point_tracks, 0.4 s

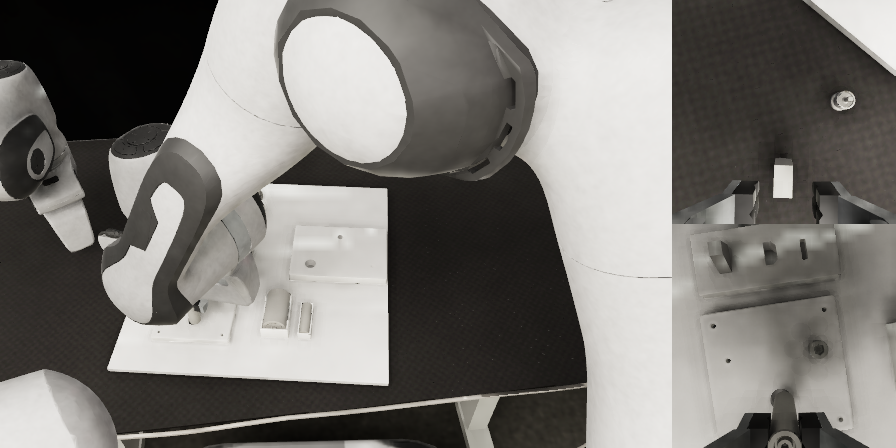R -202 108 816, 0 69 72, 98 15 -14, 16. L -419 5 926, 0 69 72, 59 59 -56, 30. Camera 726, 0 -69 -73
0: (173.5, 244.0, 0.730)
1: (178.2, 299.8, 0.819)
2: (202.6, 304.0, 0.814)
10: (42.6, 169.5, 0.840)
11: (75.3, 236.8, 0.912)
12: (64.7, 218.0, 0.940)

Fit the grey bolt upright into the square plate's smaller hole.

0: (172.6, 243.9, 0.731)
1: (182.4, 300.6, 0.819)
2: (196.0, 302.9, 0.816)
10: (42.6, 169.6, 0.840)
11: (75.5, 237.1, 0.912)
12: (64.6, 217.8, 0.941)
